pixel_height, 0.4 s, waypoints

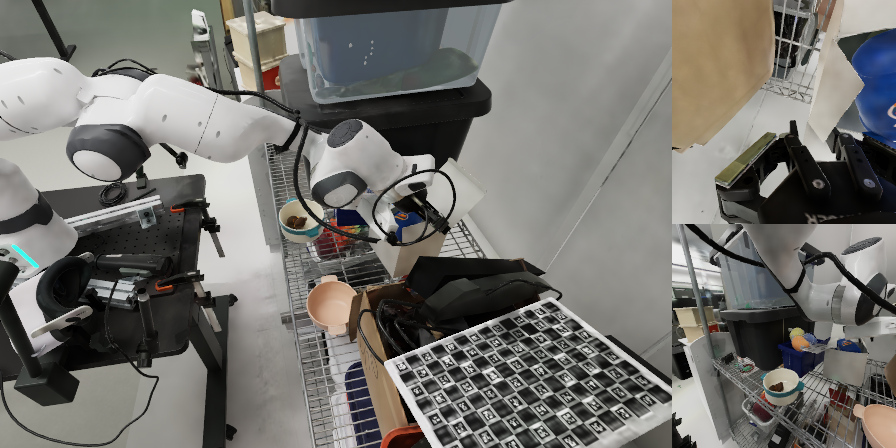R 240 616 599, 66 75 6, -36 25 90, 36. Camera 776, 0 72 70, 100 0 0

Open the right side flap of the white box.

R445223175497500498501
